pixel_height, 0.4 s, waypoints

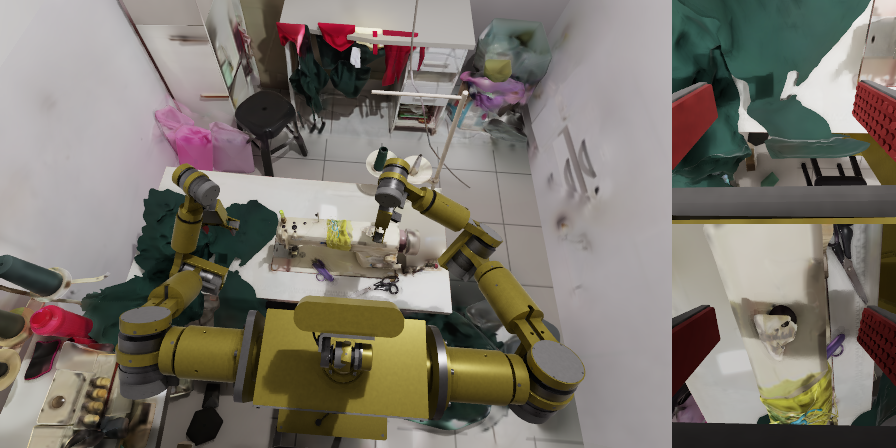R 160 1052 469, 1 100 -2, -25 -1 -97, 83. L -378 1101 476, -2 100 -2, 100 2 -6, 83. Camera 1326, 1 91 42, 100 -1 0

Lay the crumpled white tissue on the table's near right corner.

R369228236501521501500 L221232225500500500500
